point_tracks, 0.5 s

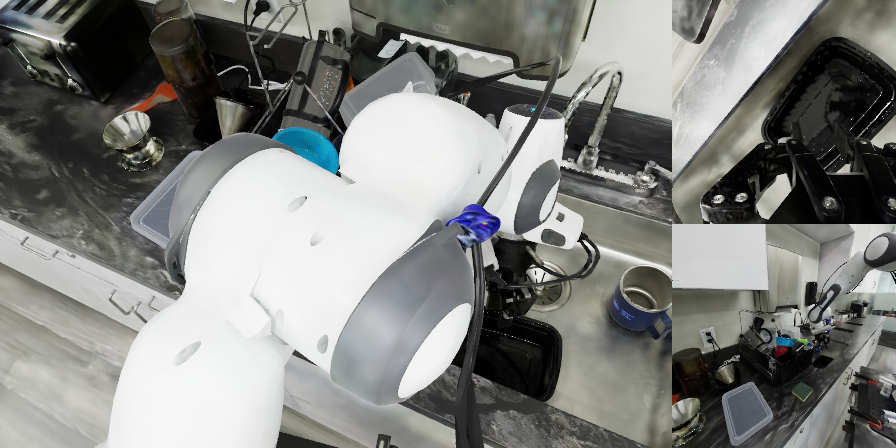R 264 142 901, 3 83 55, -23 -53 81, 37. Camera 1046, -14 -53 -83
0: (509.7, 252.0, 0.835)
1: (507.6, 323.6, 0.878)
2: (491.1, 300.3, 0.925)

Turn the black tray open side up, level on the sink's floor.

0: (511.3, 260.4, 0.830)
1: (519.9, 311.5, 0.908)
2: (482.1, 300.2, 0.928)
